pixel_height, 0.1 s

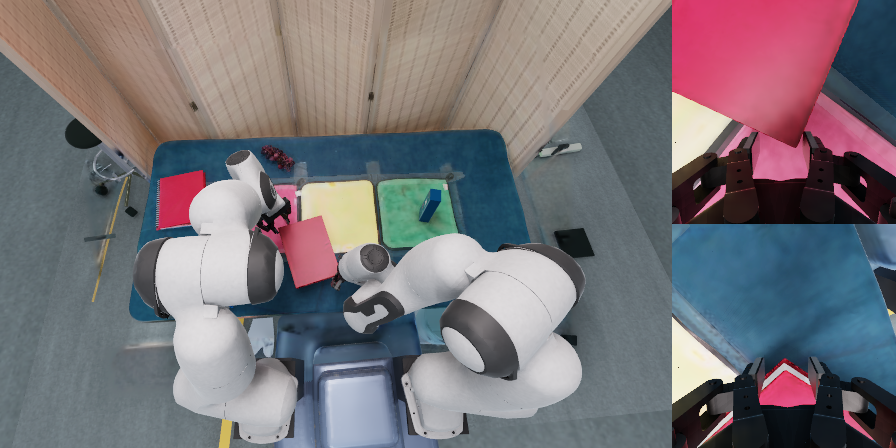R 8 1051 282, -24 96 15, -51 1 -86, 40. L -195 1047 450, 21 96 -19, -74 3 -68, 40. Camera 1120, 0 92 40, 100 0 0

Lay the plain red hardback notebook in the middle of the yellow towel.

R339254081503502506499 L294219066492505497501
